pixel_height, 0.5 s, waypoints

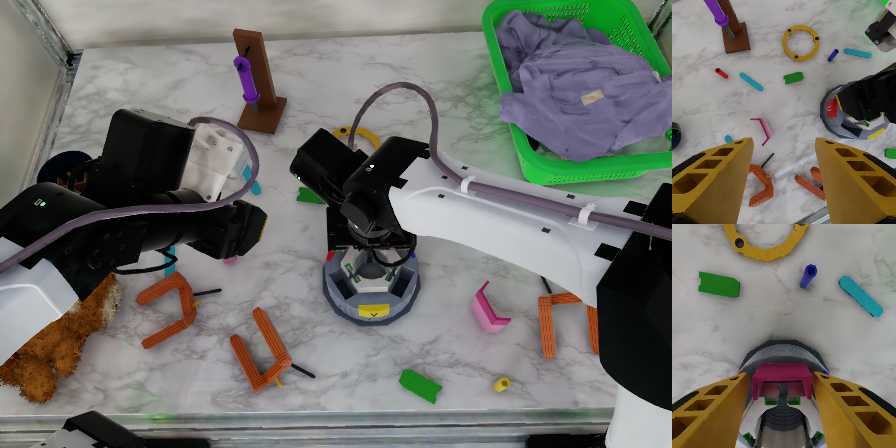R 18 629 302, 0 96 29, 100 -1 4, 59. L -156 527 288, 26 82 51, 90 -1 -44, 59. Camera 696, -4 89 45, 100 5 0

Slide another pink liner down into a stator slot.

R374226106501503497501 L231212168500500500501
